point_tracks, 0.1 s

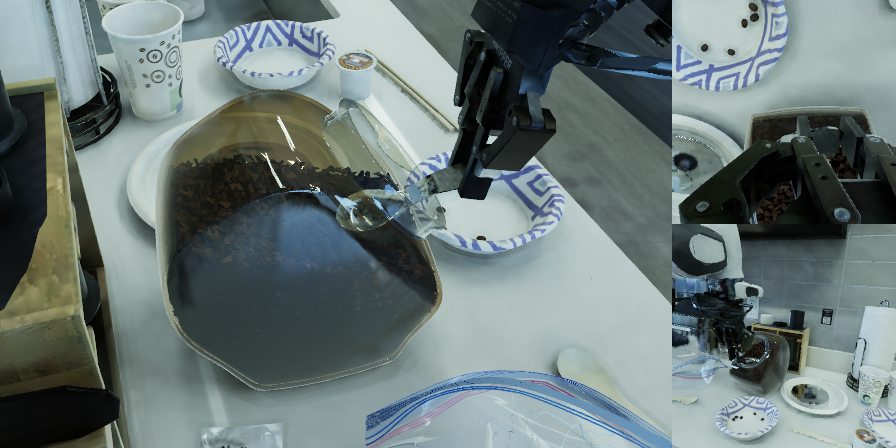R 103 -41 606, -21 76 61, 13 64 -76, 29. Camera 503, 0 -76 -65
0: (526.2, 28.1, 0.533)
1: (462.4, 152.5, 0.625)
2: (478.7, 190.2, 0.588)

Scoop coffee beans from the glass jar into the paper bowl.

0: (475.2, -1.1, 0.521)
1: (456.9, 140.5, 0.607)
2: (464.9, 155.6, 0.592)
